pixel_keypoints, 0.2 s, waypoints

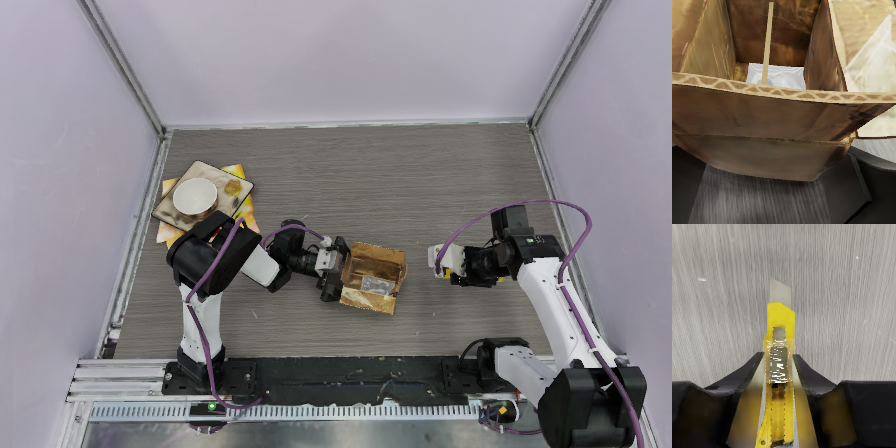R 282 107 907, -42 23 88, 1 -97 26, 24. L 47 134 989, 97 25 2, -22 89 -40, 81. Camera 956, -3 -51 -86

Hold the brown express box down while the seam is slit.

R665566553617582536618570531 L472565500515610502524557498
